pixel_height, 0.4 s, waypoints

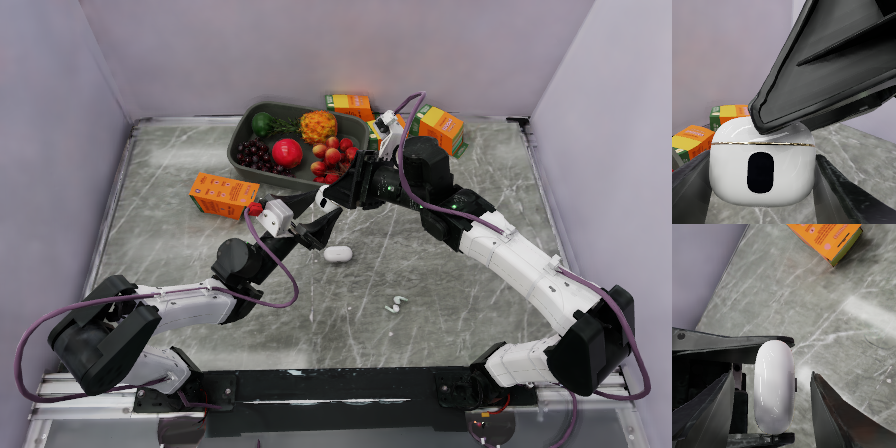R 9 660 489, -78 31 54, 60 61 52, 45. L -13 683 474, 67 -39 63, 68 -2 -73, 54. Camera 961, 1 85 53, 100 -1 0

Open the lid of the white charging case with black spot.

R338186304500500500499 L325202278500500500459
